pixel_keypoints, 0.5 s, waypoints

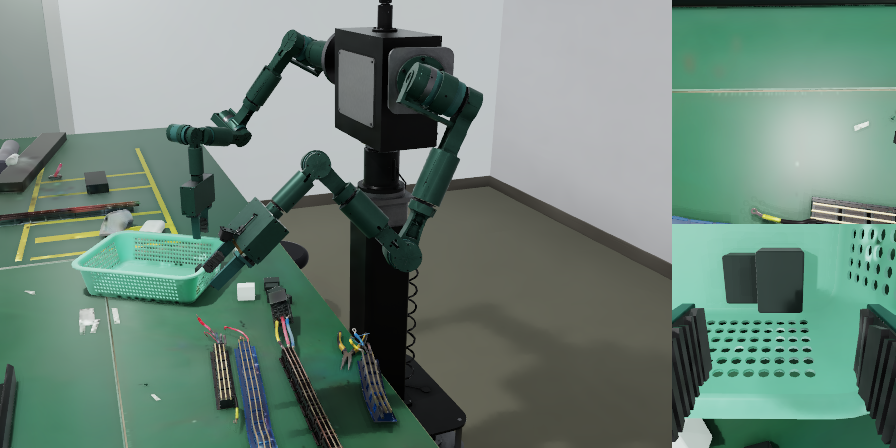R -413 23 2128, -1 94 35, 22 -34 92, 50. L -241 97 1378, -69 72 -2, -34 -30 89, 80. Base. Camera 907, 0 -94 -34

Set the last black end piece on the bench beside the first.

R366507518364568516374553519 L421508500 B500500500
